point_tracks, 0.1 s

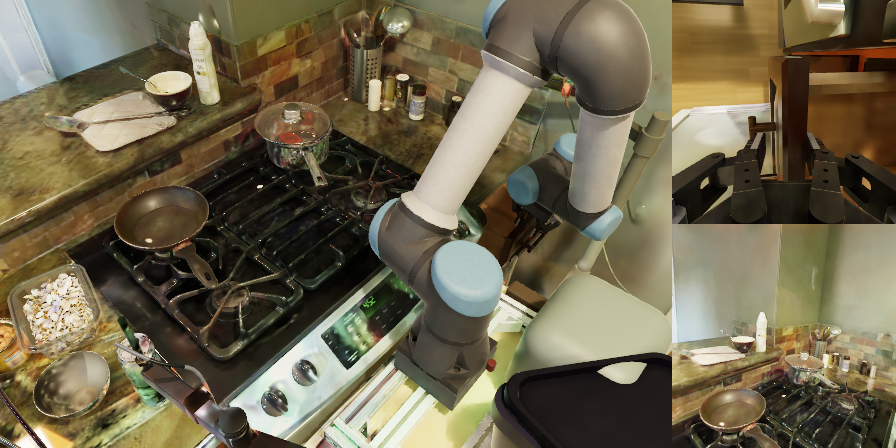R 500 4 1306, -4 58 81, -71 -59 38, 35. Camera 1052, 0 -72 -69
0: (544.5, 197.0, 1.208)
1: (536.2, 231.9, 1.295)
2: (518.0, 219.5, 1.317)

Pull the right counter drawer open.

0: (549.0, 198.6, 1.200)
1: (543.2, 235.3, 1.282)
2: (524.2, 223.7, 1.306)
